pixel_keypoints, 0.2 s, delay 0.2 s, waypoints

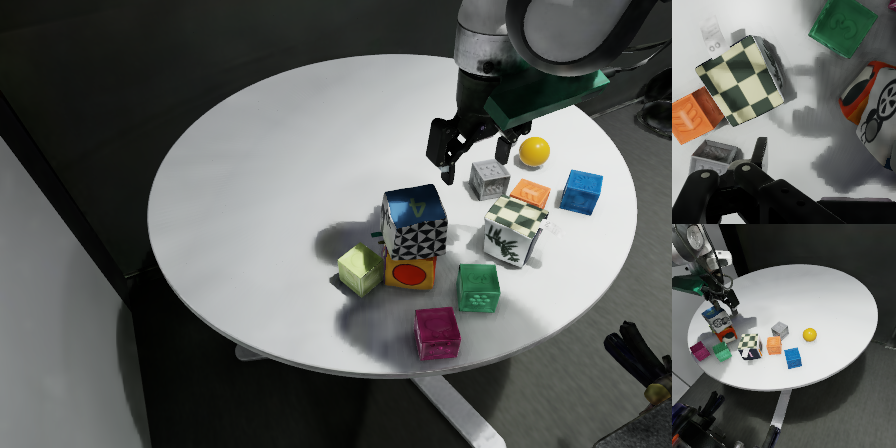R 199 -75 644, 10 69 71, -91 35 -21, 84. Camera 604, -8 -70 -71

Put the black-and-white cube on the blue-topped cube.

R684307504691400510641442488
